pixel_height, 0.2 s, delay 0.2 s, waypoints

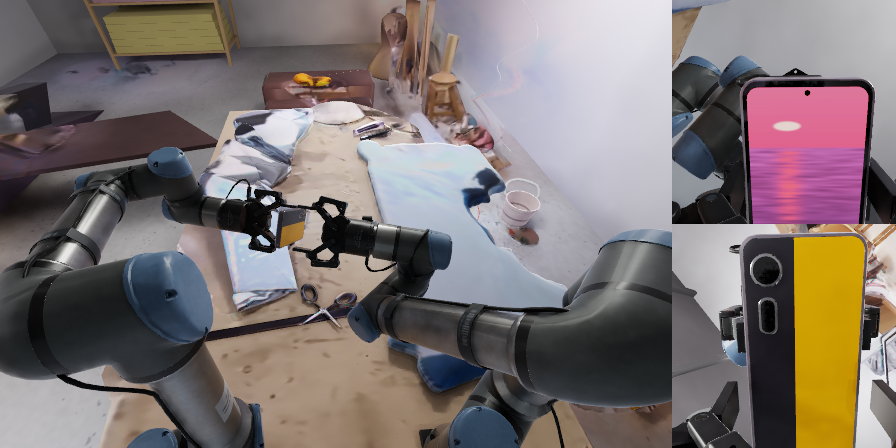R -95 492 474, -97 0 23, -15 76 -63, 87. L -102 516 503, 97 0 -23, 14 -77 63, 79. Camera 936, -1 71 70, 100 2 0

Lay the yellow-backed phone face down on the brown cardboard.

R291227443501500500460 L295225420499500501460
